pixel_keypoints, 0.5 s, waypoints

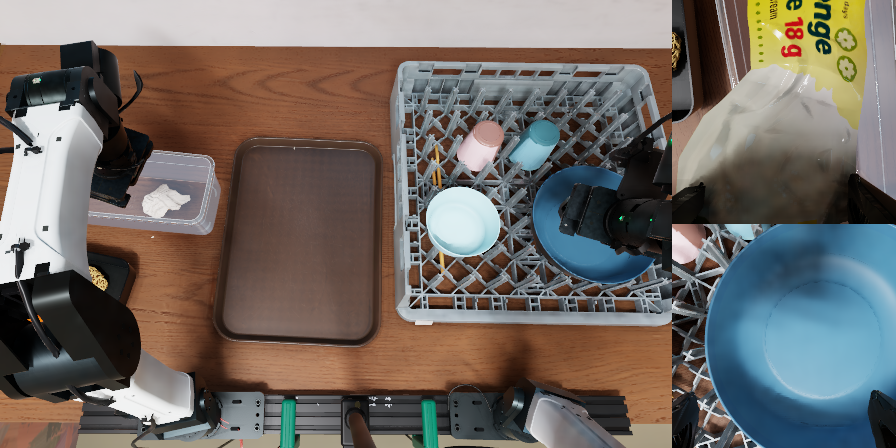R 369 -9 613, 12 -8 99, 95 29 -9, 80. L -332 -67 669, -28 26 92, 25 -91 33, 59. Camera 792, 0 -33 -94

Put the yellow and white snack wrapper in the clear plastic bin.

R804501499722476499789506500 L224363614268397590263428615
